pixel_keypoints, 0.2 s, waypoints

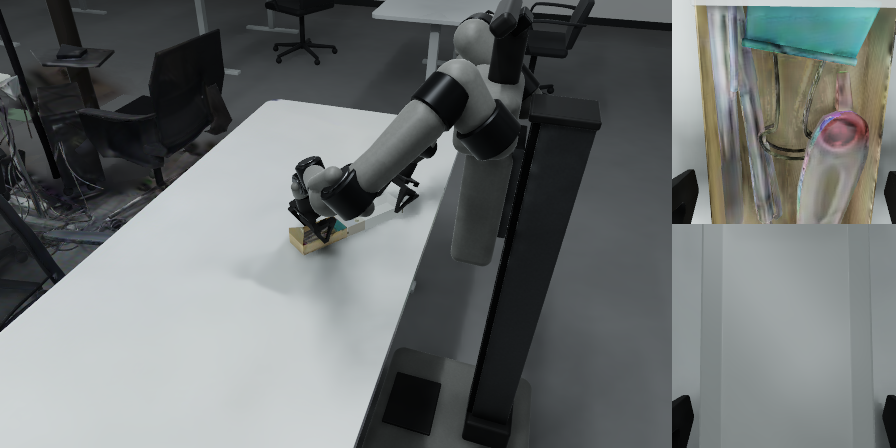R 149 -64 1524, -41 87 27, -56 -48 67, 89. L -54 18 1410, 18 72 67, 58 47 -67, 89. Camera 870, 0 -81 -58

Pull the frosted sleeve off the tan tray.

R570413501563482501540457501 L471461502492527502469498502
